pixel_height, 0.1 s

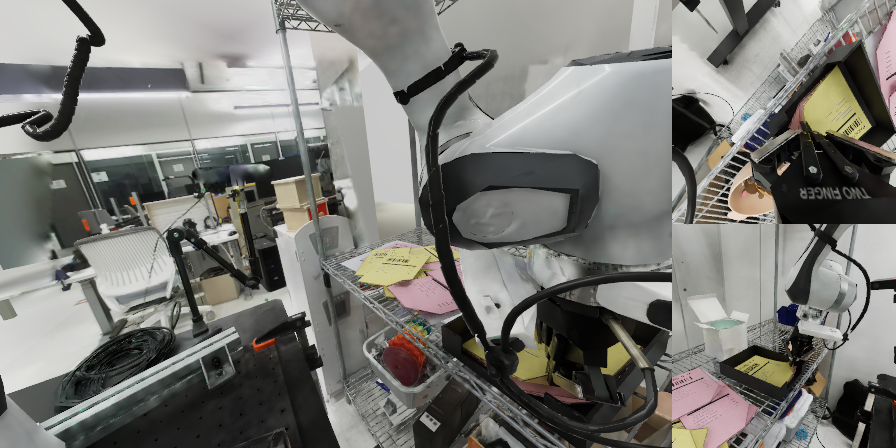R 237 296 241, 13 97 23, 33 -26 91, 2. Camera 342, -4 23 97, 99 16 0

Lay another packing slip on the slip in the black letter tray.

R558375046500500500498
